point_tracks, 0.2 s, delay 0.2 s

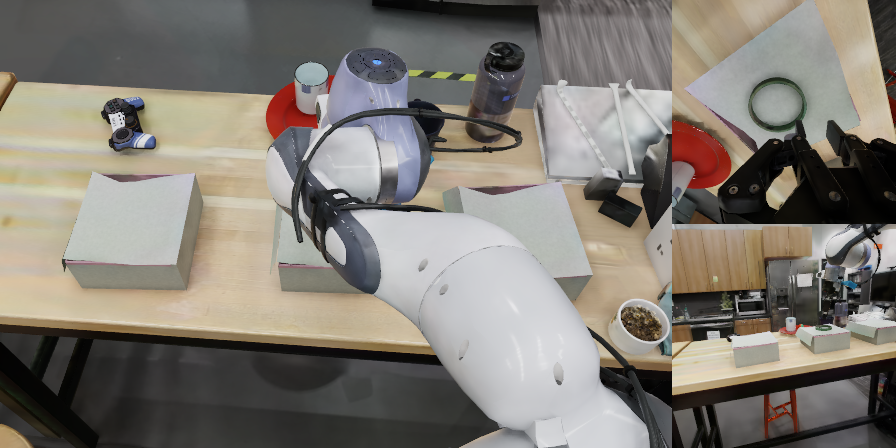R -12 -21 967, -17 47 87, -55 68 -48, 31. Camera 941, 0 -58 -81
0: (341.9, 170.4, 0.863)
1: (337.7, 200.6, 0.980)
2: (319.8, 222.1, 0.955)

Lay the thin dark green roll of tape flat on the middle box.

0: (350.3, 141.0, 0.806)
1: (355.6, 166.6, 0.936)
2: (316.2, 212.9, 0.883)
